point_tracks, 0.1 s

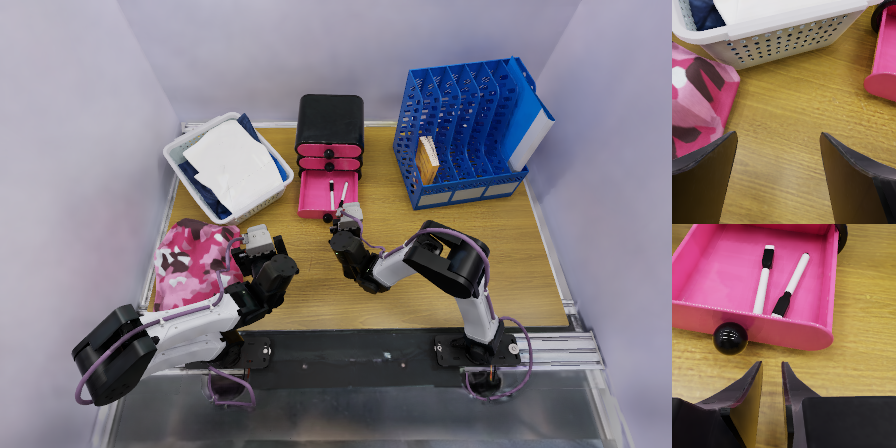R 19 2 1045, -15 -71 68, 99 -14 6, 15. L -191 59 953, -28 -69 66, 95 -28 11, 68. Camera 962, 0 -49 -87
0: (350.1, 257.6, 0.963)
1: (336.5, 225.5, 1.044)
2: (348.9, 223.7, 1.046)
10: (269.5, 283.9, 0.873)
11: (278.5, 241.8, 0.958)
12: (245.2, 251.7, 0.948)

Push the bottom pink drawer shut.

0: (348.2, 258.7, 0.976)
1: (335.9, 225.7, 1.054)
2: (347.8, 224.4, 1.056)
10: (269.5, 284.0, 0.873)
11: (278.6, 241.8, 0.958)
12: (245.1, 251.7, 0.948)
